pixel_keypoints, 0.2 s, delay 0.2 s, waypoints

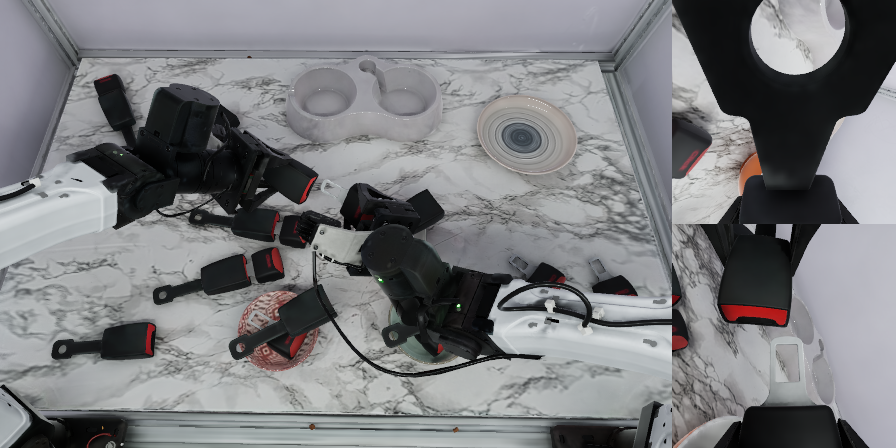R 31 -25 642, -35 -62 70, 35 -78 -52, 53. L -86 -77 680, 65 -7 76, 42 -80 -44, 48. Camera 720, -1 -44 -90

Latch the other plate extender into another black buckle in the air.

R558558497518482479527455511 L372408472449390479443412455
